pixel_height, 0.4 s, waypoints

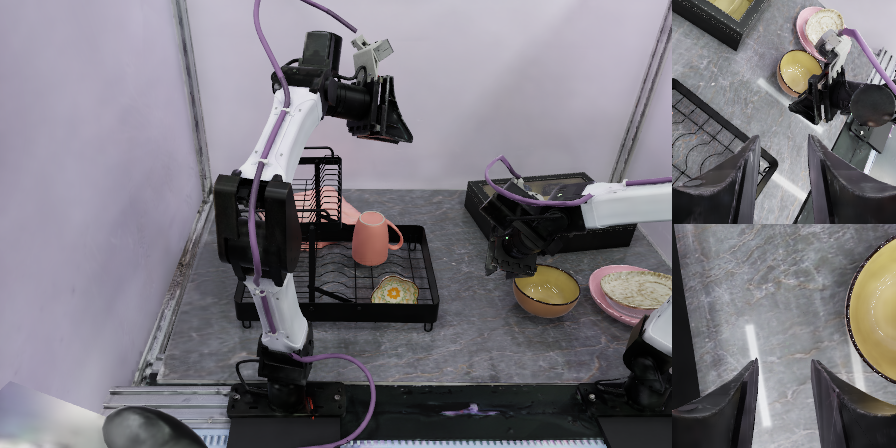R 322 668 854, -1 71 70, 98 15 -14, 36. L 113 401 895, 85 34 40, 51 -40 -76, 30. Camera 790, 0 55 83, 100 0 0

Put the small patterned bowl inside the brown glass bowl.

R450270130502462455501 L400134389500500500499
